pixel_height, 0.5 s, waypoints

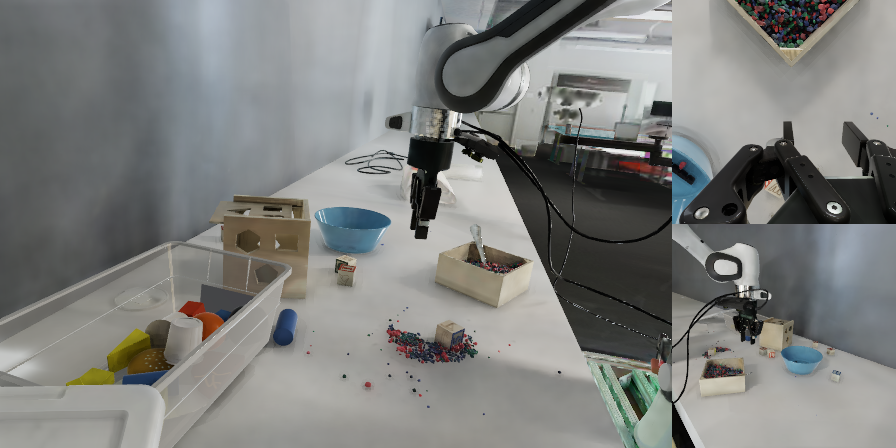R 174 250 806, -1 100 0, 1 0 -100, 48. Camera 363, 3 30 95, 100 -9 0

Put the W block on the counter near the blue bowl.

R372229097501427499506
